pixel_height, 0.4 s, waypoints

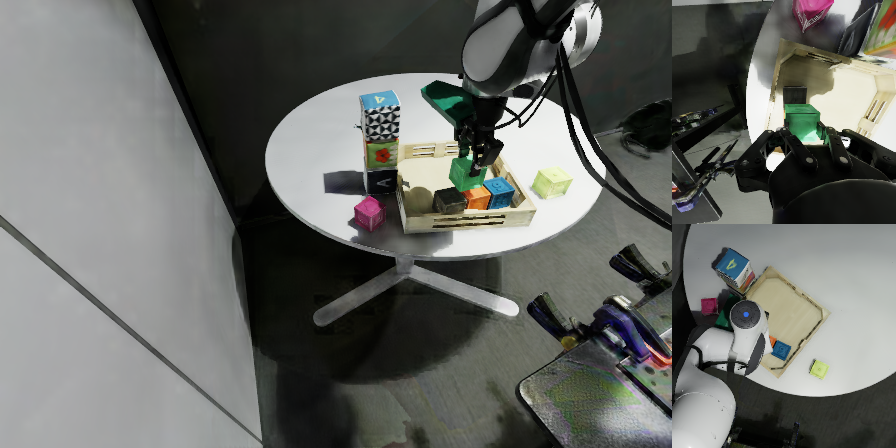R 250 435 582, 0 100 0, -23 0 97, 49. Camera 568, -6 71 70, 100 9 0

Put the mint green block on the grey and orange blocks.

R468167132500500500459
